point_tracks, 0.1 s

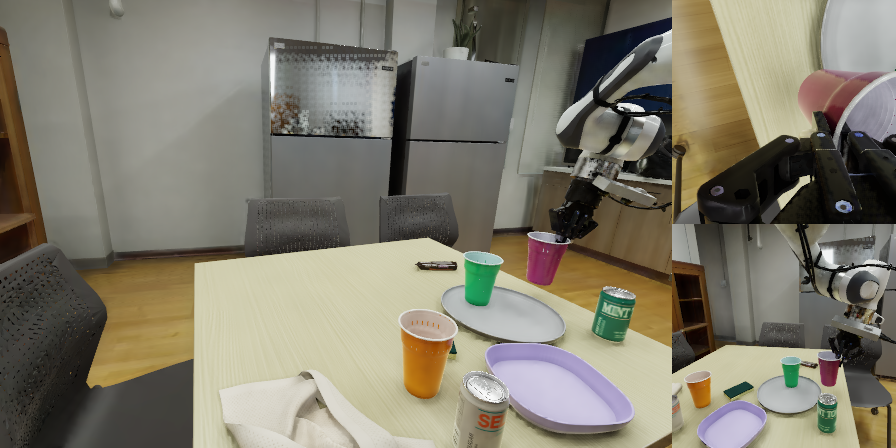R 567 56 825, -29 93 20, -94 -25 -22, 8. Camera 403, 3 -97 -26
0: (581.6, 201.1, 0.801)
1: (564.8, 247.5, 0.828)
2: (555.9, 244.9, 0.822)

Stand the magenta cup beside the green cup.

0: (579.5, 201.4, 0.759)
1: (563.0, 250.5, 0.785)
2: (553.7, 248.0, 0.779)
